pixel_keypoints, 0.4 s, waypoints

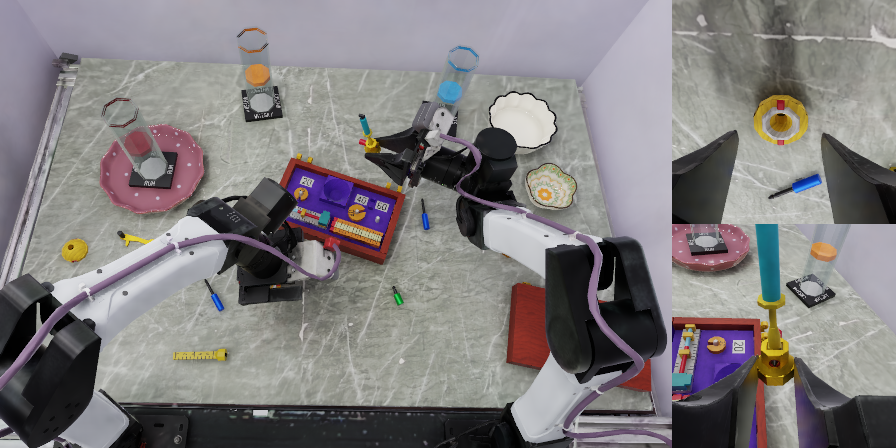R 67 -126 811, -90 -41 17, 44 -87 23, 26. L -117 94 826, 28 38 88, 2 92 -40, 64. Camera 851, 5 -40 -92

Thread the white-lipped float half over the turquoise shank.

R606429500536400502543376498 L403558527434622525437558521
